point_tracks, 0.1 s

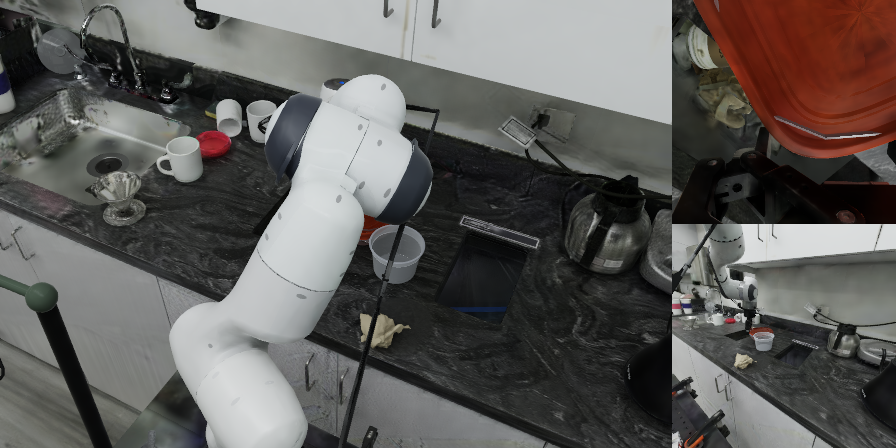R -16 -15 1411, -7 74 67, 24 66 -71, 88. Camera 986, 0 -73 -68
0: (332.3, 175.6, 1.331)
1: (323.6, 202.3, 1.450)
2: (334.5, 233.1, 1.373)

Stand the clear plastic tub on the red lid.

0: (331.8, 176.5, 1.330)
1: (322.8, 203.1, 1.448)
2: (333.6, 234.1, 1.371)
